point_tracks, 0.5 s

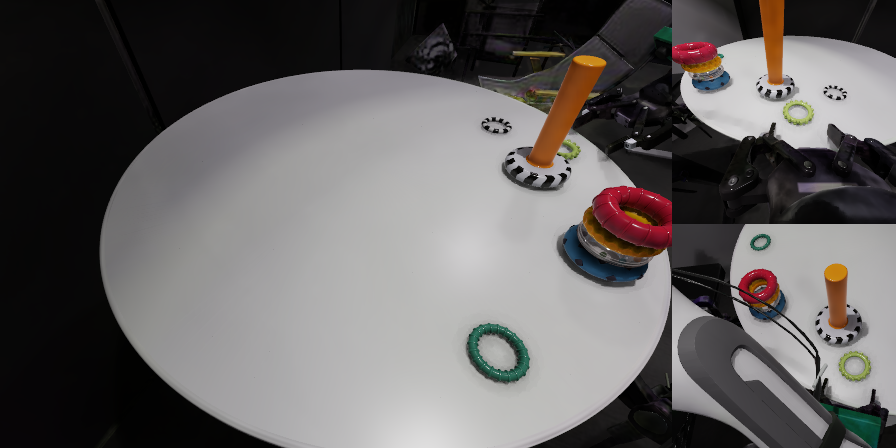R 484 -166 620, -85 47 25, -19 -70 69, 88. Camera 359, -1 -69 -72
0: (656.2, 102.8, 0.591)
1: (609.4, 153.4, 0.583)
2: (568.7, 124.1, 0.657)

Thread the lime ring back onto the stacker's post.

0: (627.9, 111.1, 0.592)
1: (580.8, 161.9, 0.586)
2: (543.5, 131.5, 0.660)
